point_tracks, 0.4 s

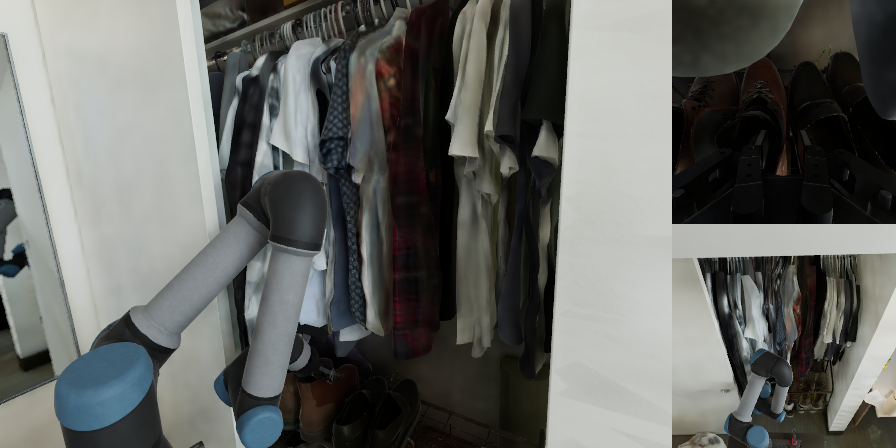R -34 417 895, 39 64 66, 84 5 -54, 30. Camera 494, -6 -98 -18
0: (303.9, 360.2, 0.815)
1: (316.3, 373.4, 0.908)
2: (331.4, 378.8, 0.881)

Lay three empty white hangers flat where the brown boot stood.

0: (294.4, 326.5, 0.736)
1: (305.7, 353.3, 0.815)
2: (321.8, 359.2, 0.787)
